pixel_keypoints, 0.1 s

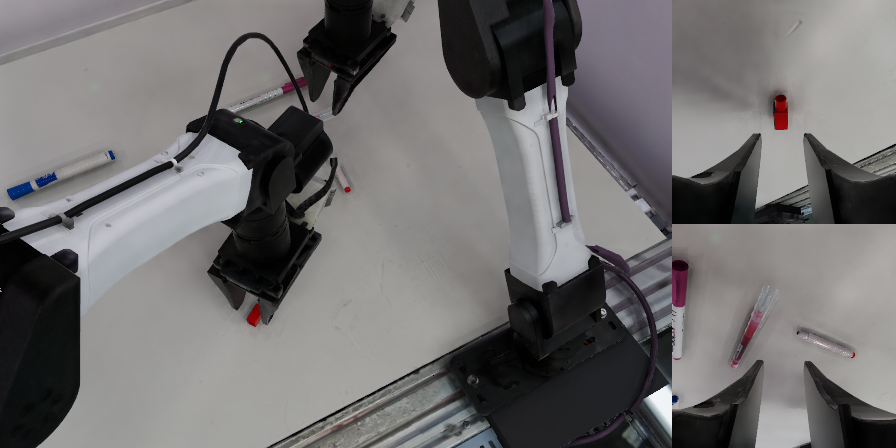R -9 -172 848, -2 51 86, 79 53 -30, 33. L -94 91 732, 0 51 86, 88 41 -24, 34. Camera 718, 0 -50 -86

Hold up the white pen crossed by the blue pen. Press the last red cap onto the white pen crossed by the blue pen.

R496225479476320479516337485 L407545500438631501402603499
